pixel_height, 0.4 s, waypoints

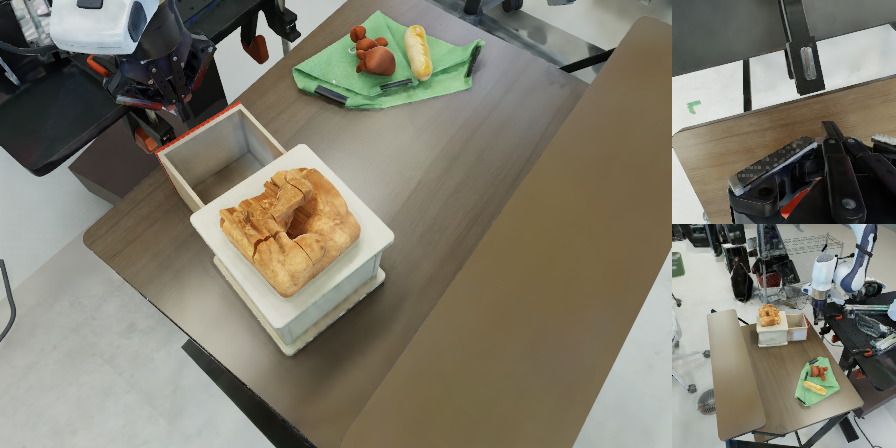R -189 461 392, 0 100 2, 77 -1 63, 0. Camera 535, 0 89 45, 100 -1 0

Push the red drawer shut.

R186121058499500500501
